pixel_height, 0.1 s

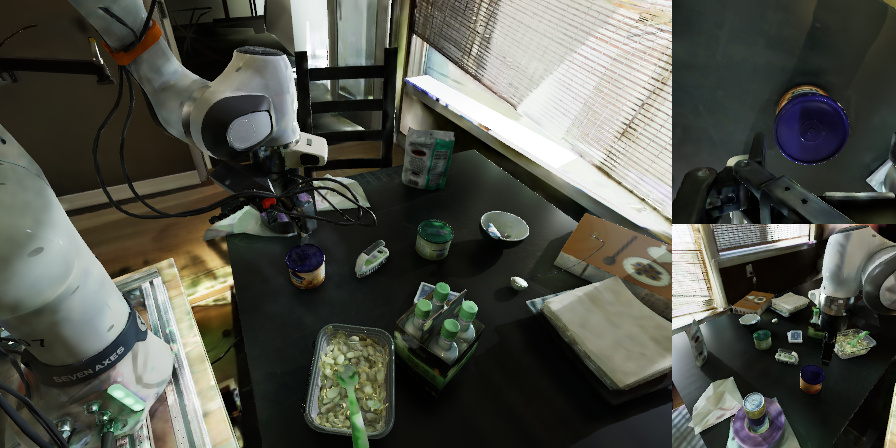R -103 472 530, 1 100 0, -74 1 67, 88. Camera 641, -1 65 76, 100 1 0

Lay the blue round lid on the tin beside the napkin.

R282233177499499502500
